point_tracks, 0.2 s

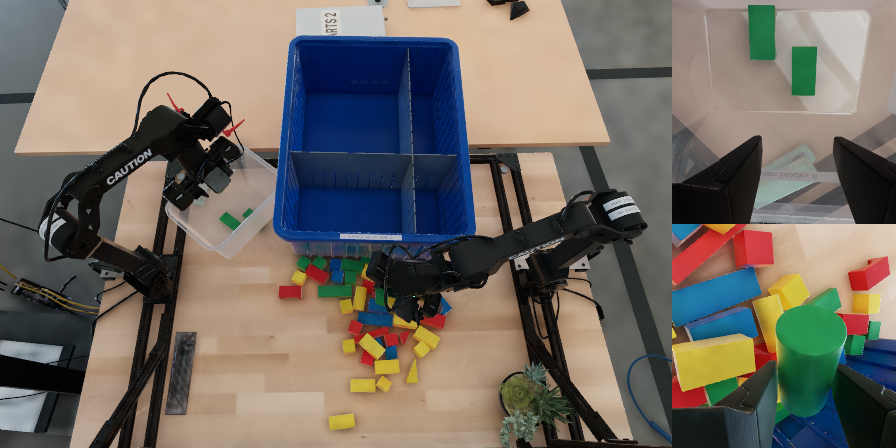R 105 143 937, -55 26 80, -76 -55 -35, 27. L -292 -86 995, 4 39 92, -62 73 -29, 39. Camera 1037, -1 -42 -91
0: (421.6, 280.4, 0.842)
1: (390.8, 293.8, 0.945)
2: (375.5, 283.3, 0.929)
10: (194.0, 160.3, 0.885)
11: (202.8, 196.2, 0.987)
12: (220.4, 178.4, 1.004)

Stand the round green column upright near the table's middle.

0: (398.1, 290.3, 0.849)
1: (360.9, 304.2, 0.937)
2: (355.3, 298.0, 0.932)
10: (193.9, 160.4, 0.885)
11: (202.8, 196.2, 0.987)
12: (220.2, 178.5, 1.003)
